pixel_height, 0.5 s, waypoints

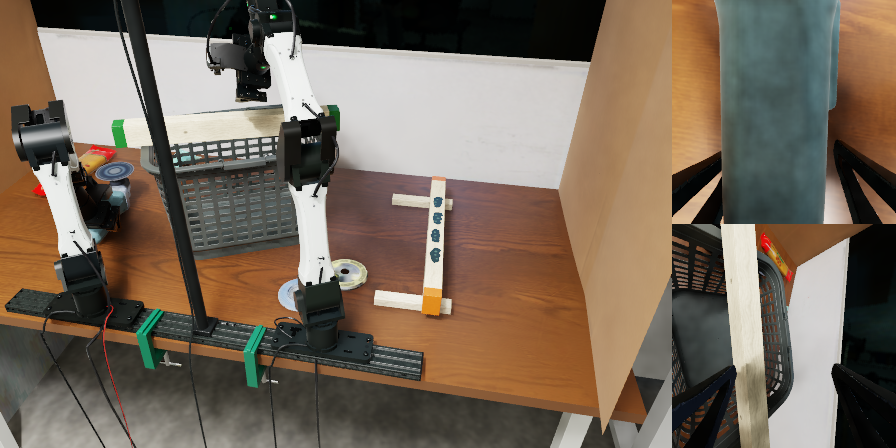R -211 424 1192, -50 61 61, -9 -74 67, 94. L -611 836 1205, 5 91 42, 100 -2 -8, 85. Camera 853, 0 56 83, 100 -1 0

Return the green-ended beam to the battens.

R239109358474498491501 L102220035507499500501
